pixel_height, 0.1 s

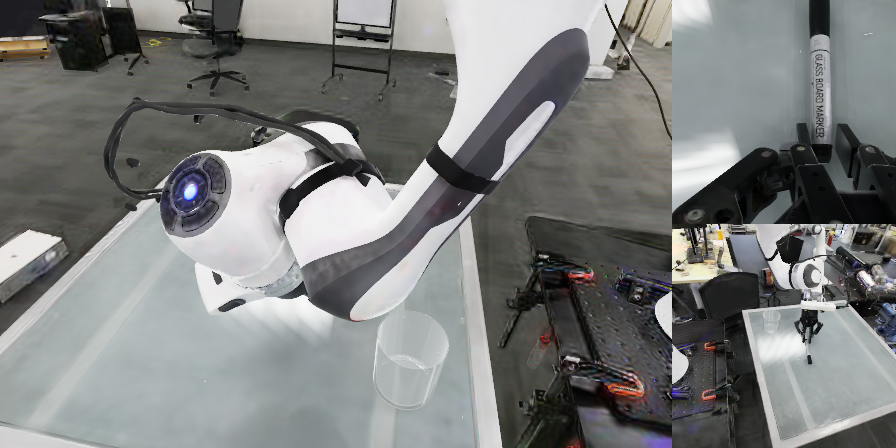R -19 452 437, 25 82 51, 90 -1 -43, 25. Camera 467, 2 60 80, 100 -3 0

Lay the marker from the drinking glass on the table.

R315289021500500500541
